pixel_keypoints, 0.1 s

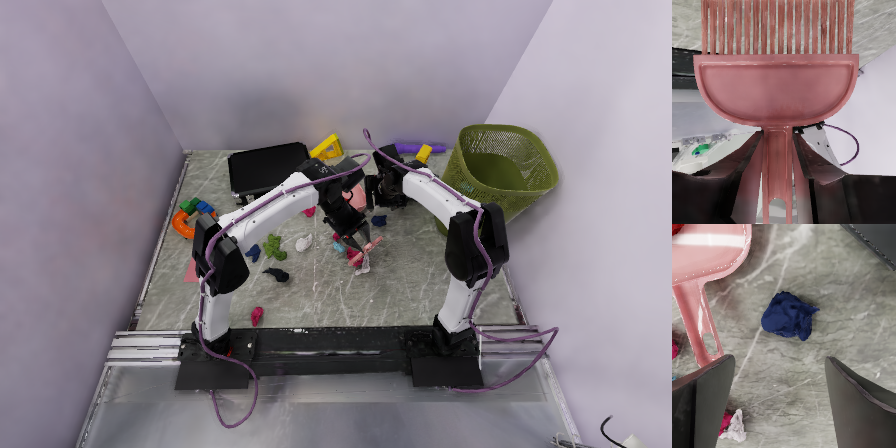R 145 -57 921, -7 10 99, 100 -6 7, 68. L 70 54 739, 43 60 68, 78 -63 6, 22. Camera 858, 2 -52 -86

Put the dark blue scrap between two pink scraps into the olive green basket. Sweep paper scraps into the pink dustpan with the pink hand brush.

R554465502530476501560474502 L508489500530527498525535500
